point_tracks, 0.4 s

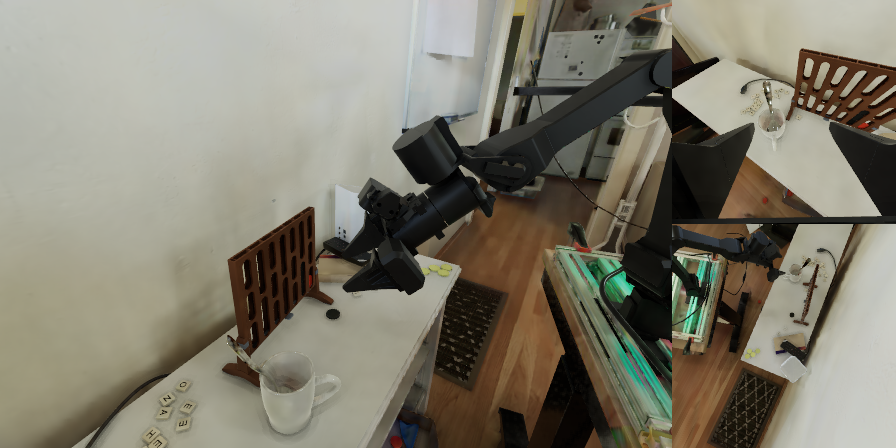R 21 63 472, -78 57 25, 0 -40 92, 86. Camera 502, 1 -91 -41
0: (420.6, 220.0, 0.442)
1: (352.1, 289.0, 0.423)
2: (349.2, 250.4, 0.520)

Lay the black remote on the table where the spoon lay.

0: (399.5, 216.8, 0.490)
1: (335.4, 276.4, 0.483)
2: (342.8, 244.3, 0.580)
